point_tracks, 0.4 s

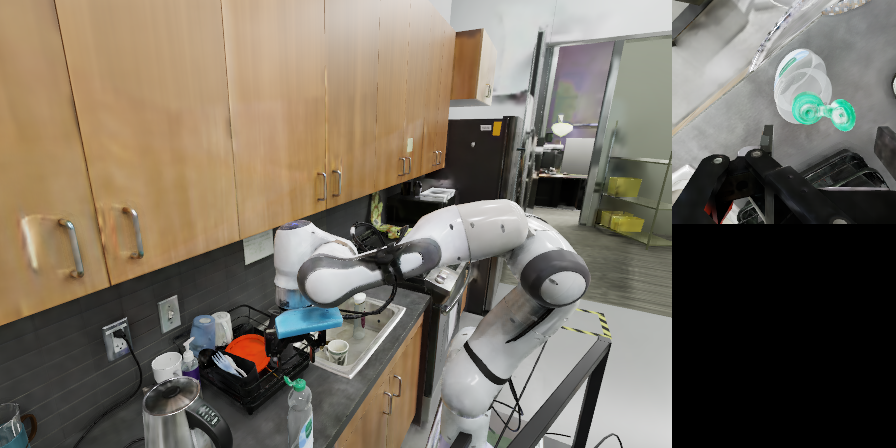R -94 329 786, -1 96 26, -94 8 -33, 76. Camera 802, 0 -96 -27
0: (295.1, 318.2, 0.754)
1: (315.7, 359.0, 0.802)
2: (276.0, 368.0, 0.770)

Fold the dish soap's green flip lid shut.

0: (295.9, 340.2, 0.768)
1: (317.0, 378.8, 0.815)
2: (277.8, 388.3, 0.786)
